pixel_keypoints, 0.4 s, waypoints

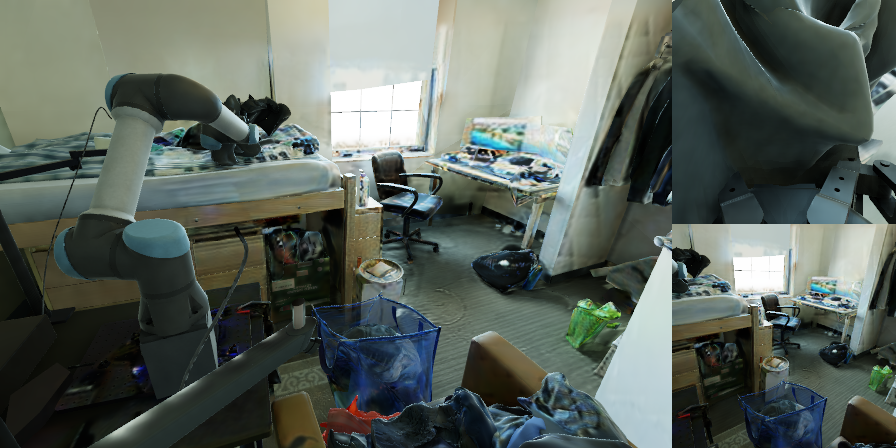R -542 -432 1472, -22 9 97, 88 44 16, 65. Camera 1434, 0 -92 -39

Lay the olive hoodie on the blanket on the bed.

R387352510381359508400375510
